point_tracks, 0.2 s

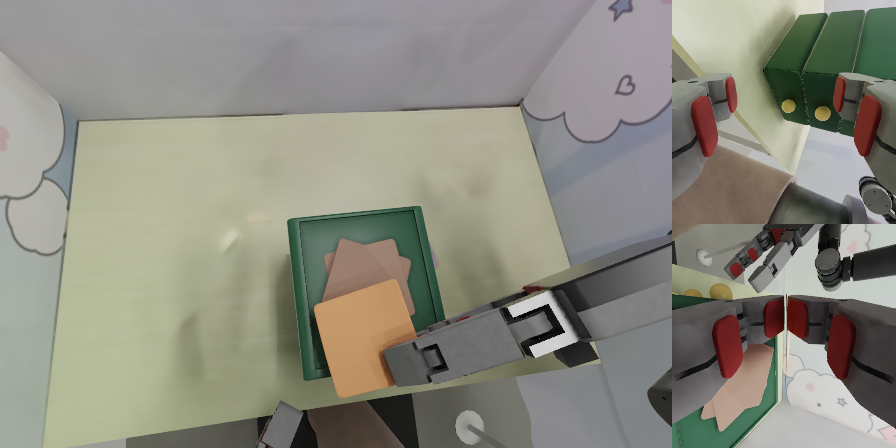R 57 141 322, -86 44 25, -37 -21 -91, 9. L -80 290 471, 36 -64 68, 30 -61 -73, 106. Camera 629, 12 -27 -95
0: (512.4, 321.3, 0.292)
1: (395.8, 362.4, 0.335)
2: (389.7, 368.0, 0.309)
10: (234.7, 526.6, 0.389)
11: (290.2, 414.0, 0.425)
12: (274.6, 428.2, 0.517)

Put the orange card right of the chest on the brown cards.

0: (521.3, 288.5, 0.286)
1: (405.2, 317.3, 0.354)
2: (395.4, 321.8, 0.330)
10: (235.4, 528.4, 0.389)
11: (290.9, 415.6, 0.426)
12: (275.2, 430.2, 0.517)
